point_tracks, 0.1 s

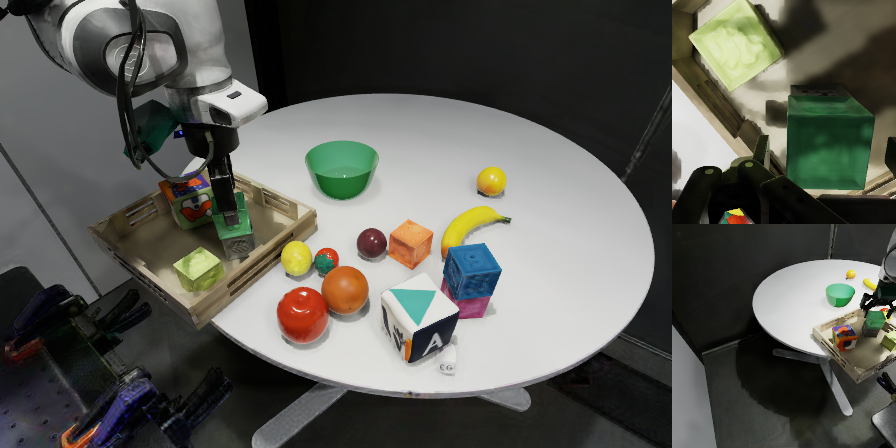R -177 -27 638, 2 76 65, -29 -61 74, 85. Camera 487, -3 -76 -65
0: (214.0, 143.5, 0.560)
1: (233.1, 227.1, 0.599)
2: (228.0, 190.7, 0.676)

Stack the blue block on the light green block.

0: (221.3, 123.8, 0.529)
1: (239.1, 213.8, 0.566)
2: (233.4, 178.1, 0.643)
